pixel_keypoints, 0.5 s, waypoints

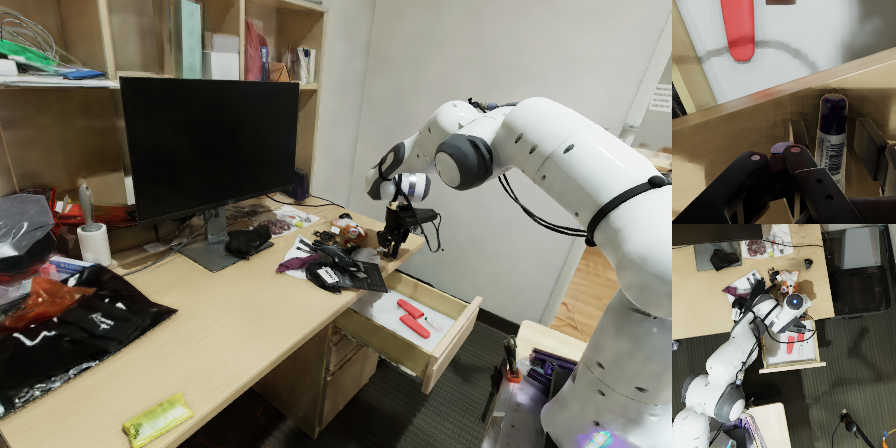R 185 98 1249, -9 91 40, -80 17 -57, 37. Camera 603, 11 -90 -42

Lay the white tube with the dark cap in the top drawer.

R560496501556542493552545510
